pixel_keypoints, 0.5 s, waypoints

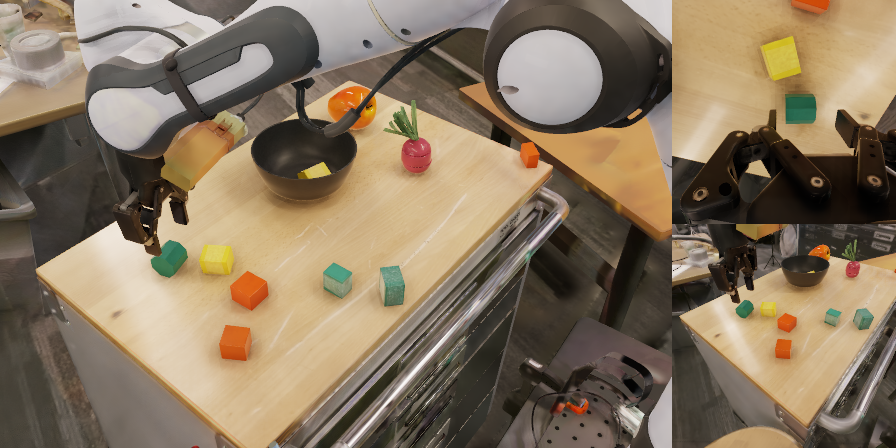R -229 14 917, 2 75 66, -37 62 -69, 65. Camera 686, 0 -75 -66

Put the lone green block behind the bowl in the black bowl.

R316446537349517535313577533
